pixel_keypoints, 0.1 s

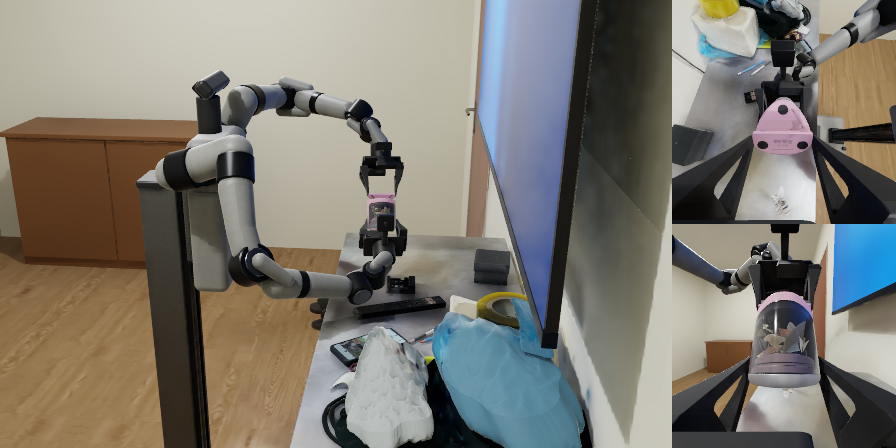R 121 -1 1916, -1 -68 73, 100 0 1, 76. L 122 -86 1928, 0 93 -37, -100 -1 -1, 70. Camera 836, 0 -94 -34

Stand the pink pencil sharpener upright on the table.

R549546500535498500555499499 L544395502530454501560454501
